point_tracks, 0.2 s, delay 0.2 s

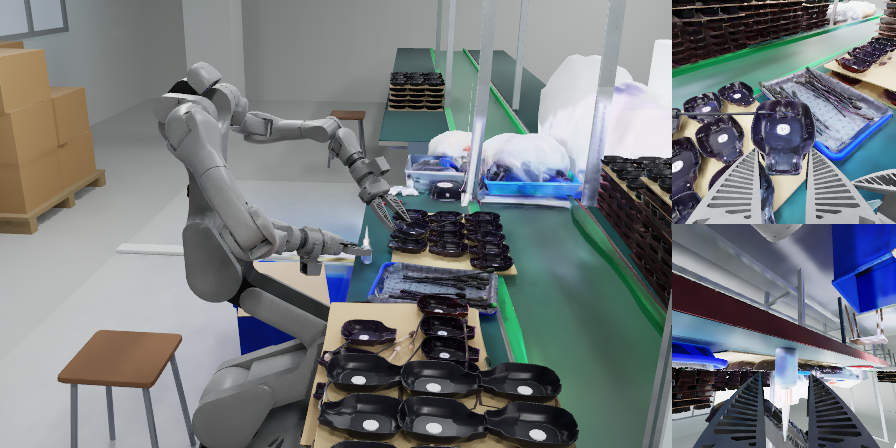R 74 76 2060, 73 12 67, -63 -26 73, 59. L 193 2 2081, 51 79 -33, -75 23 -62, 63. Camera 829, 0 -94 -34
0: (331.4, 245.2, 1.980)
1: (369.1, 253.0, 2.031)
2: (352.1, 245.4, 2.089)
10: (378.1, 194.3, 2.121)
11: (389.5, 227.9, 2.055)
12: (408.2, 221.7, 2.107)

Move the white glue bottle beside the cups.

0: (335.1, 245.6, 1.992)
1: (372.7, 253.4, 2.043)
2: (355.3, 245.7, 2.102)
10: (378.1, 194.3, 2.120)
11: (394.1, 226.3, 2.067)
12: (403.8, 223.1, 2.094)
